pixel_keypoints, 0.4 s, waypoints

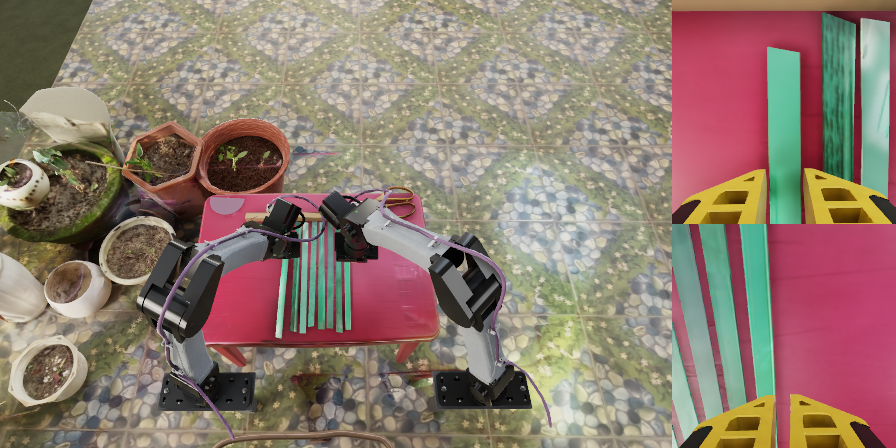R 46 81 1017, -2 36 93, 100 2 2, 3. L -134 61 1075, 6 11 99, 100 -2 -6, 15. Camera 995, -1 -47 -88

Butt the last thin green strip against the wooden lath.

R521535519516563513522563512 L443522502457524503449524502
